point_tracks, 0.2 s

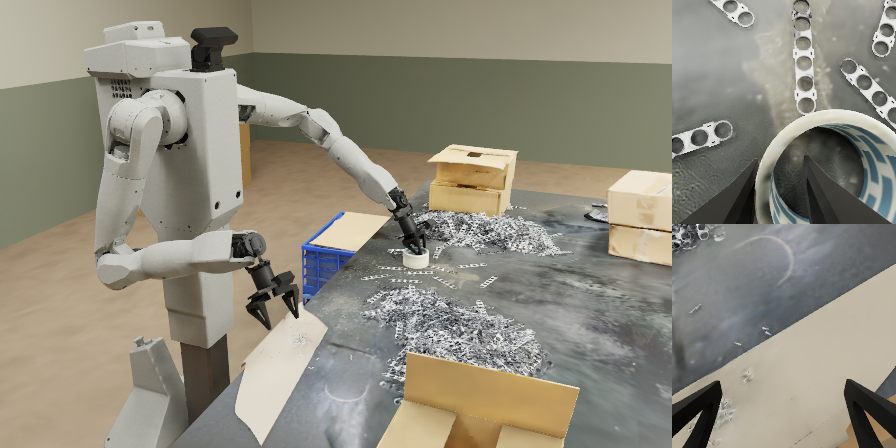R -140 250 1558, 42 90 -15, -73 24 -64, 89. L 317 108 2212, 43 90 -3, -60 27 -75, 32. Base. Camera 893, 0 -94 -34
0: (263.8, 278.1, 1.575)
1: (298.4, 312.8, 1.593)
2: (265.3, 327.1, 1.523)
10: (407.4, 224.0, 2.215)
11: (418.0, 255.3, 2.192)
12: (425.0, 251.0, 2.231)
base: (0.000, 0.000, 0.000)

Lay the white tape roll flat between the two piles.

0: (263.8, 278.1, 1.576)
1: (298.4, 312.8, 1.593)
2: (265.4, 327.2, 1.523)
10: (406.9, 222.8, 2.212)
11: (417.3, 254.3, 2.190)
12: (424.3, 249.9, 2.230)
